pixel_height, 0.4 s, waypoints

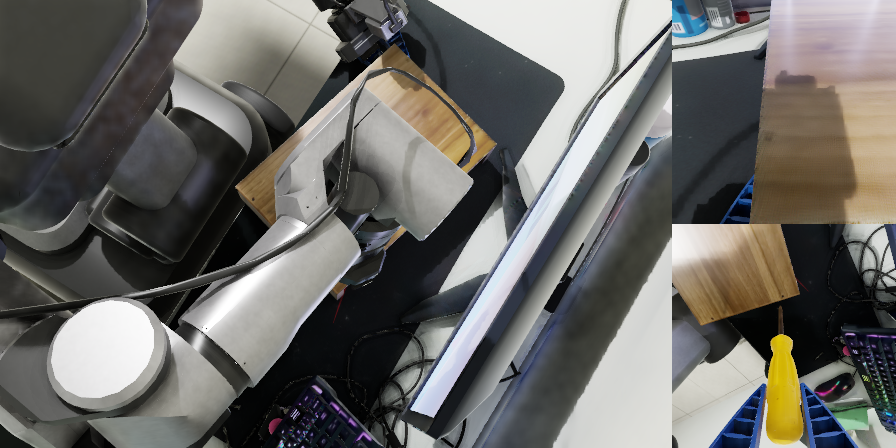R -20 915 144, -21 97 -10, 44 0 -90, 27. L 104 1193 453, 61 45 -65, -73 1 -68, 13. Camera 1209, 0 98 19, 100 0 0

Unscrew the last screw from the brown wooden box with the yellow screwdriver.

R319252294497499501473 L405078016500500500487
